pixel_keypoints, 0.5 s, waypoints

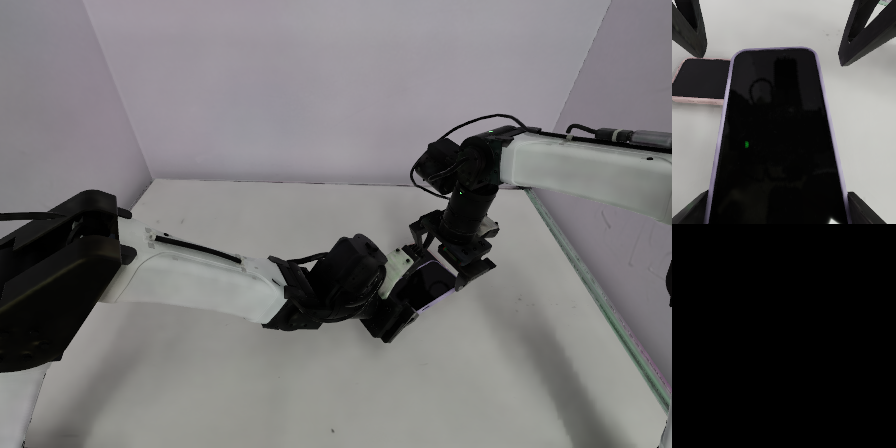R 191 77 634, -6 71 71, -52 -63 58, 95. L 108 135 614, 68 17 72, 53 57 -63, 76. Camera 594, 1 -76 -66

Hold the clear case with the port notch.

R620496508624600506580536505 L518613501572632521552599480
